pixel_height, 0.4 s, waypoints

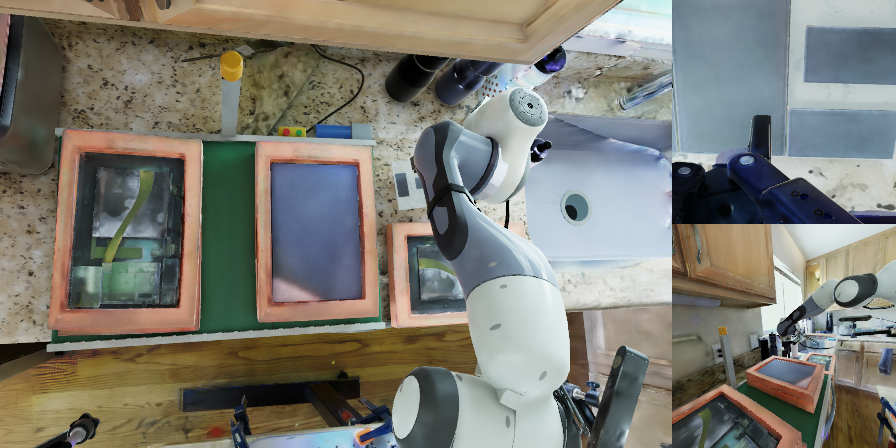R 446 901 262, 2 100 -2, -99 1 -16, 73. Camera 934, 24 96 13, 97 -24 0

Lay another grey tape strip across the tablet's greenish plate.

R427165011502501502500
